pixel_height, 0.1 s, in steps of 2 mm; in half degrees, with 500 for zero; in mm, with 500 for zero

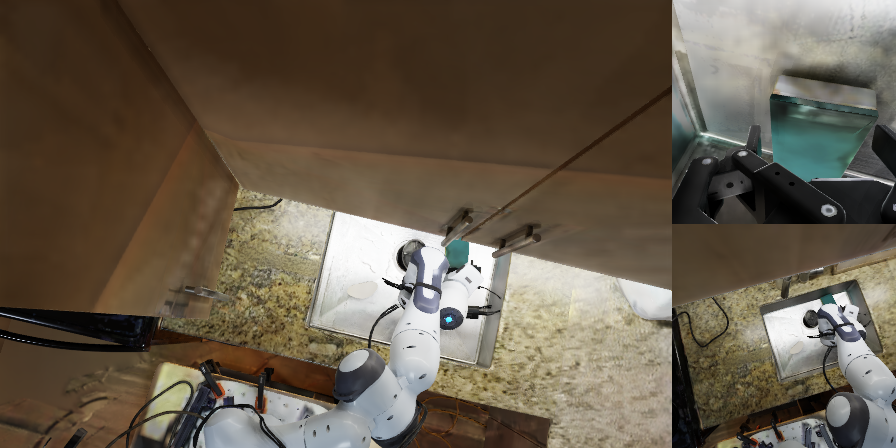R 364 1735 197, 25 82 51, -97 23 9, 83. Camera 1761, 0 98 18, 100 0 0

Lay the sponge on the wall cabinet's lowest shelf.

R456262012500501503501
